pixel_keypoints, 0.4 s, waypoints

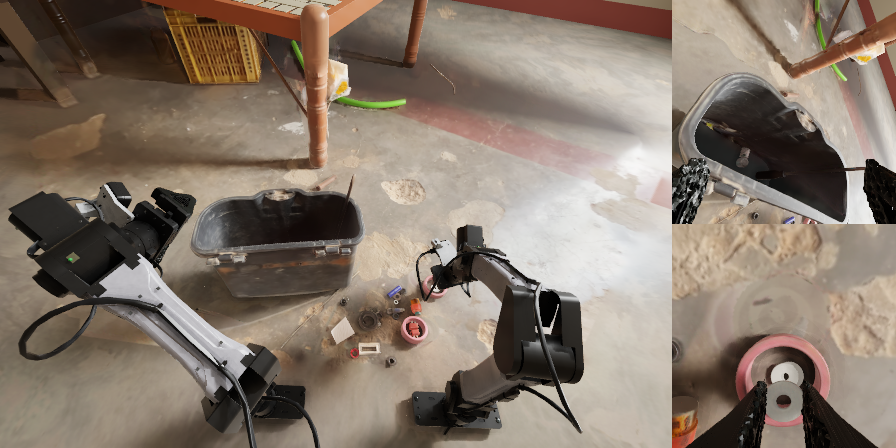R 309 164 883, -10 33 94, 96 -22 18, 24. L -294 -11 547, 12 -37 92, 64 -68 -36, 94. Camera 850, 1 -62 -78

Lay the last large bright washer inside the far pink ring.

R618577527595590524605586522 L294533500357458499330521500
